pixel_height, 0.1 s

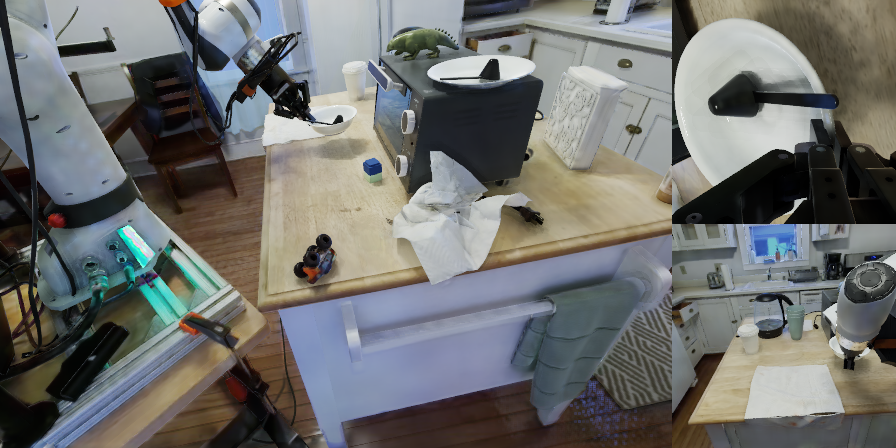R -106 312 873, 58 80 -13, -78 60 19, 6. Camera 390, -7 61 79, 99 11 0

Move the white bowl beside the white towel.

R317108089498499500494
